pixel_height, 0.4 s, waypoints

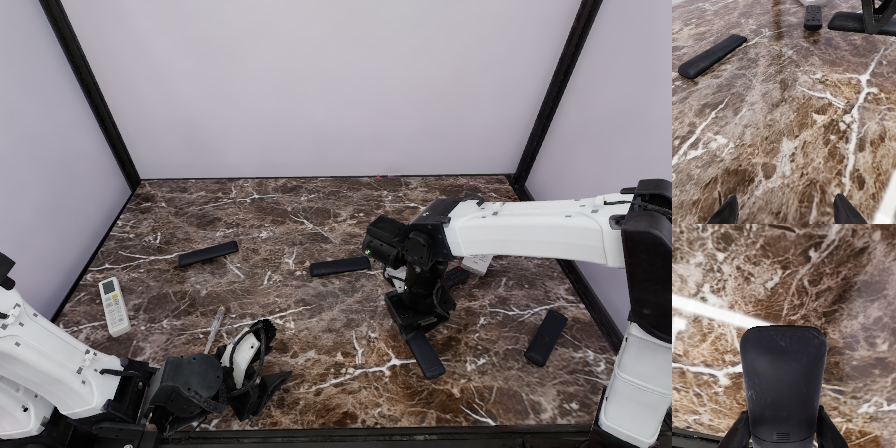R 136 592 360, 2 100 -3, 94 -1 33, 37. L -107 605 306, 67 45 59, 65 1 -76, 57. Camera 663, 0 68 74, 100 1 0

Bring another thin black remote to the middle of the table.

R388320079499401502463 L276364057500500500501
